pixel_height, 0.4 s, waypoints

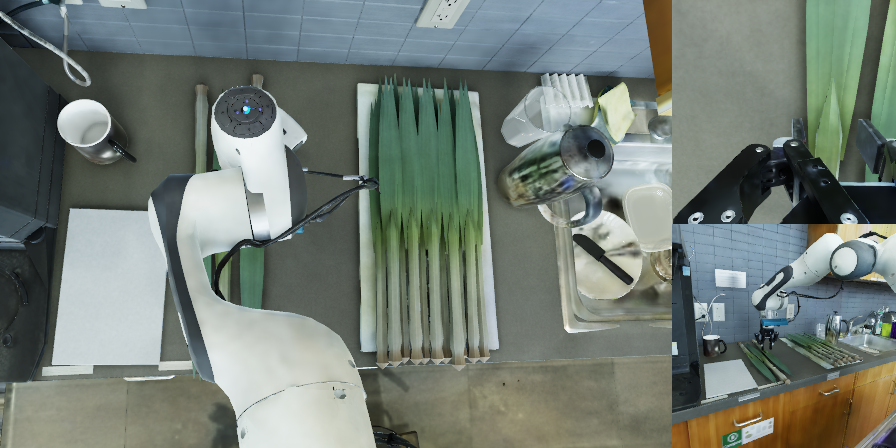R -31 832 204, 0 100 -2, -100 0 0, 43. Camera 998, 14 97 18, 99 -14 0

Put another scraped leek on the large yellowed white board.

R255193151502500501499
